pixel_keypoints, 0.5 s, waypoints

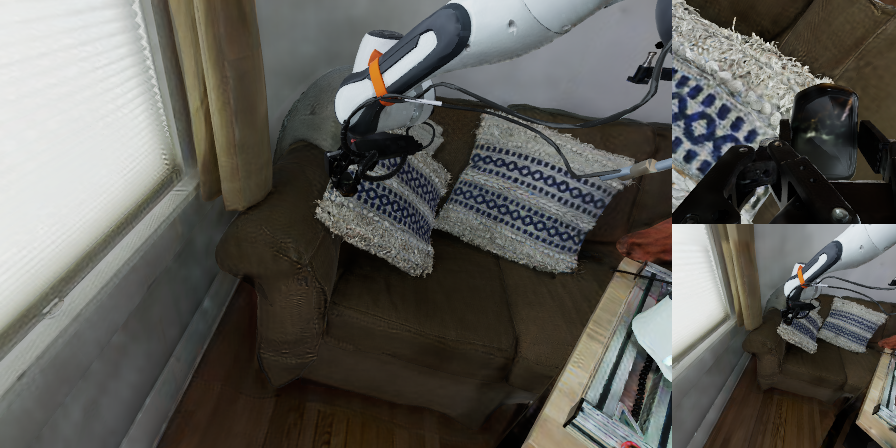R 26 -103 850, -18 67 72, -90 19 -40, 51. Camera 932, 6 -80 -60

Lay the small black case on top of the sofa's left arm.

R487372486487431482476434500
